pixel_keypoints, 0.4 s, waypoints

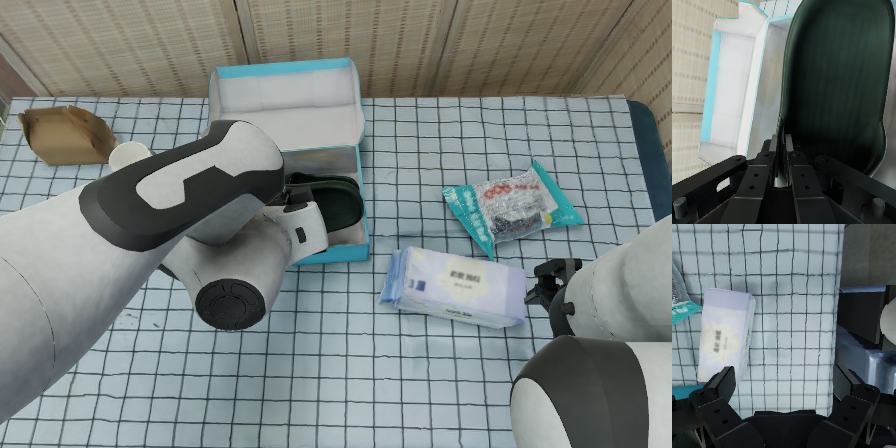R 234 133 533, 0 39 92, 0 92 -39, 85. L -93 -46 771, 4 -40 92, 26 89 37, 5. Camera 849, 0 -37 -93

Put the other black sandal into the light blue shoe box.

L440511524449475520446460522
